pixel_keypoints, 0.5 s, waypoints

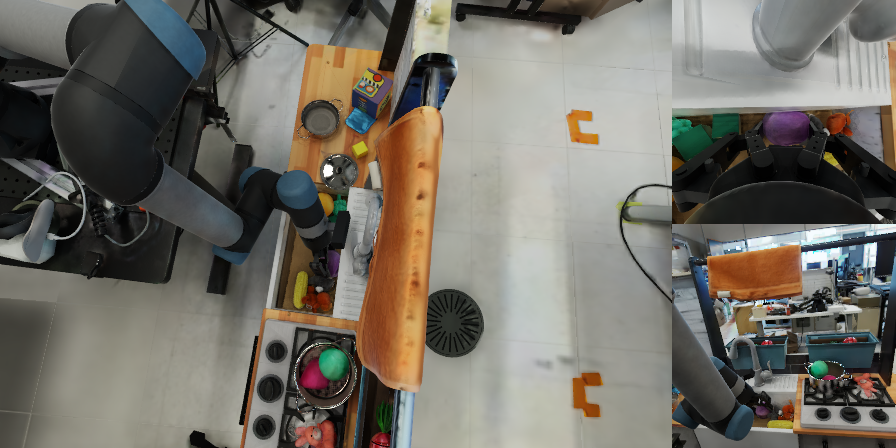R -19 98 989, 22 61 76, -19 79 -58, 63. Camera 922, 0 -21 -98

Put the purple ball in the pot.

R467513359484542367482567389
